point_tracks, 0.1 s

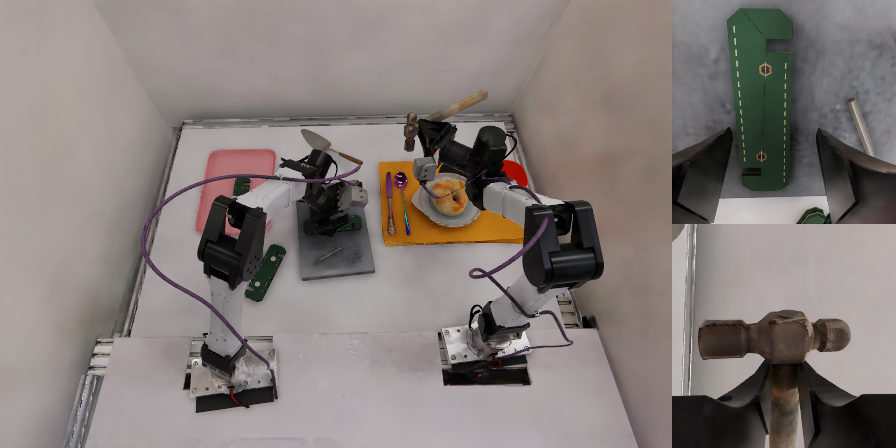R 207 -238 910, -80 -48 35, -3 -56 -83, 20. L -14 -5 1025, 50 40 77, 12 85 -52, 70. Camera 954, -2 -49 -87
0: (464.8, 147.4, 0.868)
1: (418.5, 133.8, 0.926)
2: (421.1, 121.3, 0.893)
10: (306.8, 203.3, 0.933)
11: (332.8, 236.2, 1.002)
12: (329.3, 208.9, 1.048)

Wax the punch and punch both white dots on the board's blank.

0: (464.8, 147.3, 0.867)
1: (419.1, 130.8, 0.918)
2: (420.4, 124.4, 0.902)
10: (305.8, 199.6, 0.928)
11: (333.4, 232.0, 0.997)
12: (330.4, 204.2, 1.041)
